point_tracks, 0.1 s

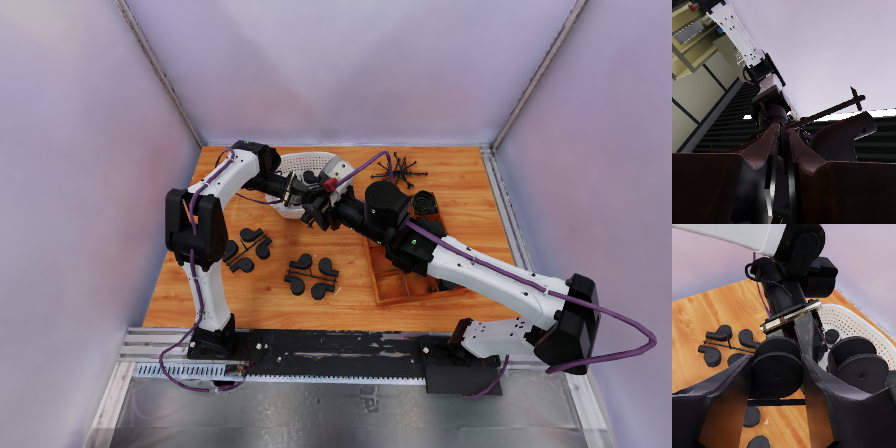R -51 -54 637, -81 -45 37, 57 -77 30, 40. L -42 -60 716, 94 33 0, 33 -94 0, 4. Camera 853, -2 -51 -86
0: (358.7, 224.0, 0.592)
1: (304.2, 209.3, 0.628)
2: (320.5, 188.9, 0.646)
10: (272.6, 183.5, 0.716)
11: (320.6, 195.0, 0.716)
12: (317.3, 204.2, 0.716)

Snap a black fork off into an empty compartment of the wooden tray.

0: (355.1, 221.3, 0.571)
1: (303.2, 198.6, 0.606)
2: (308.8, 191.4, 0.613)
10: (274.2, 183.8, 0.721)
11: (321.4, 196.8, 0.721)
12: (318.6, 204.5, 0.720)
